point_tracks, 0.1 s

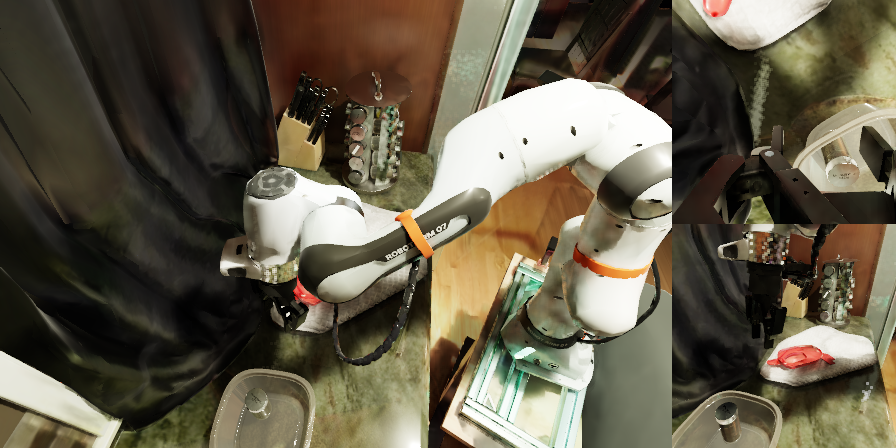R -115 183 741, -9 70 70, 73 53 -44, 59. Camera 880, 0 -63 -78
0: (276.9, 280.0, 0.657)
1: (265.6, 303.8, 0.759)
2: (291.6, 329.1, 0.724)

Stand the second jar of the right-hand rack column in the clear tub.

0: (314.6, 237.9, 0.706)
1: (294.8, 267.5, 0.801)
2: (320.3, 290.2, 0.768)
